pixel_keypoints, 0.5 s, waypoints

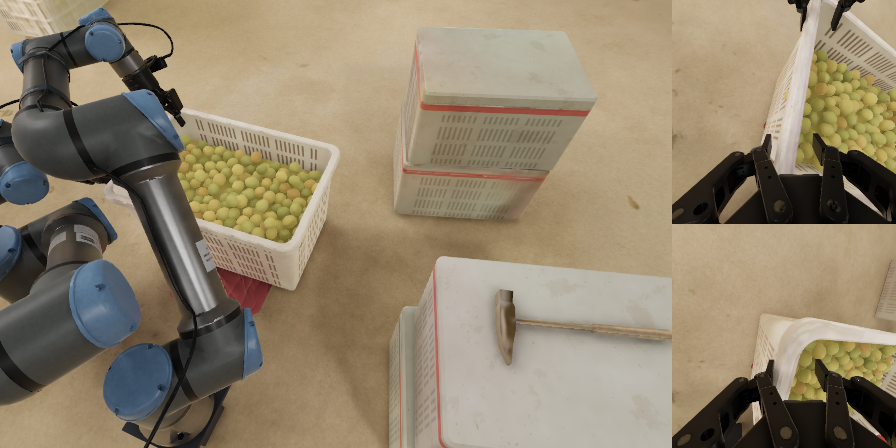R -469 -284 1167, 37 68 63, 92 -16 -36, 56. L -554 -114 1041, 39 19 90, 92 -16 -37, 56. Camera 1073, 0 -57 -82

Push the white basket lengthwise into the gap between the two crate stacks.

R312299500328360502350348498 L247413501301432502282439499
